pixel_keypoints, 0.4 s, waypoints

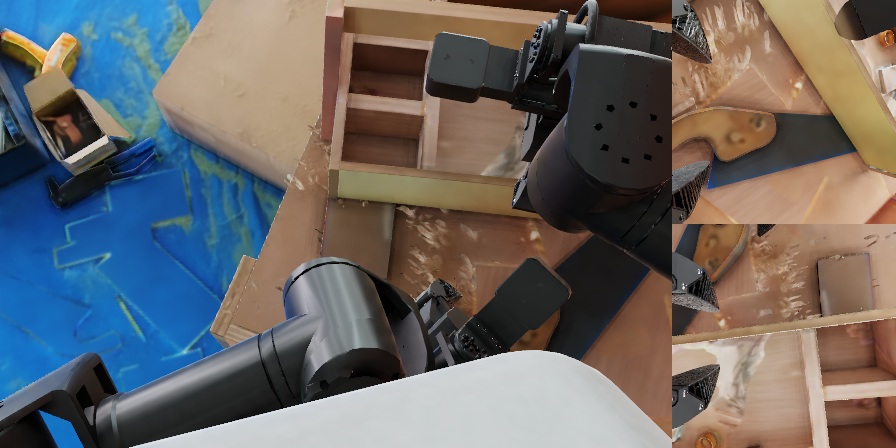R 200 -56 843, -1 27 96, 22 -94 26, 53. L 170 115 868, 39 -8 92, 67 70 -22, 92. Camera 922, 0 -30 -95

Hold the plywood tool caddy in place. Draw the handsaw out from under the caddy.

R709353502685468499687378500 L651715499712739498643620499
